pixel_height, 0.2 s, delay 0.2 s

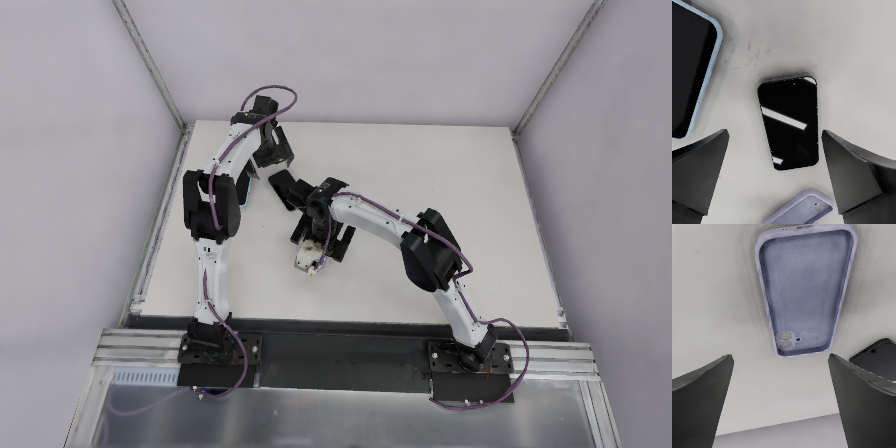R -25 882 467, -9 100 3, -92 -9 38, 89. L -194 867 686, -9 91 39, 90 -9 42, 89. Camera 949, 0 87 49, 100 0 0

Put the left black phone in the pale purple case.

R349224094497531511501 L273169072498496501501
